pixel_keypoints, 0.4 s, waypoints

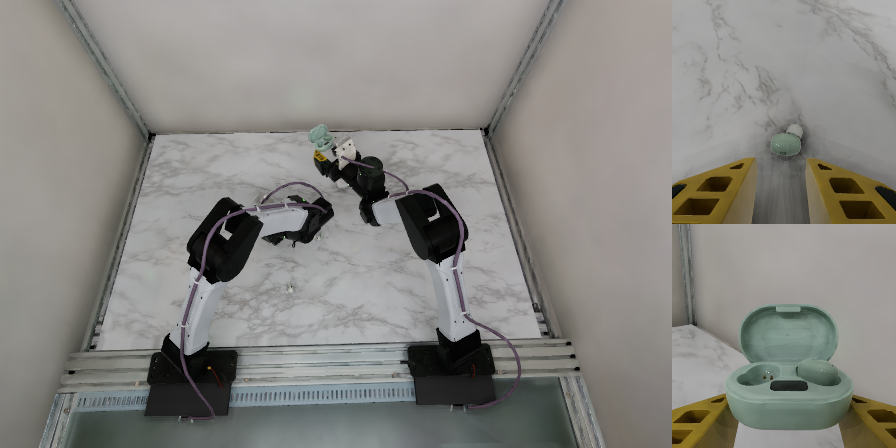R -28 -213 1015, -63 -70 33, 77 -61 19, 57. L -211 -5 1043, -72 -13 68, 54 -73 42, 27. Camera 938, 1 -50 -87

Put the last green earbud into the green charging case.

R518428500485391504495380496 L453506499430490498422505501
